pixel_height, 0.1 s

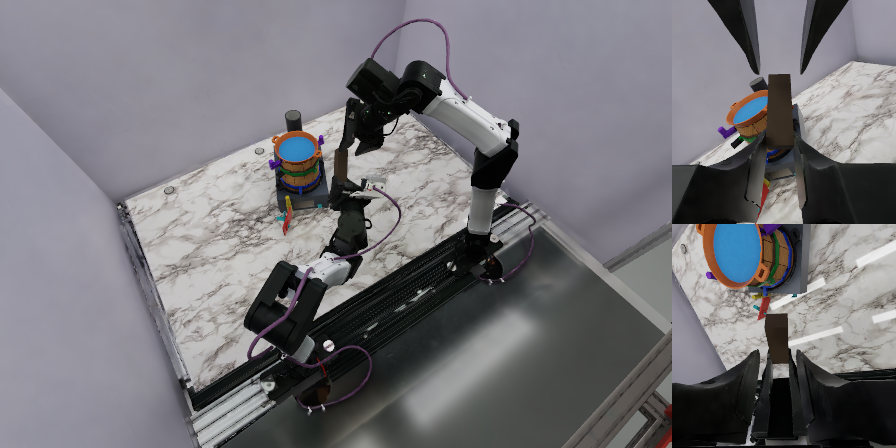R 39 619 624, -43 81 40, 90 41 16, 42. L 17 685 569, -7 -21 97, 90 40 16, 28. Camera 940, 0 85 53, 100 0 0

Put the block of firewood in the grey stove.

R351145322501500500501 L342180255500500500488
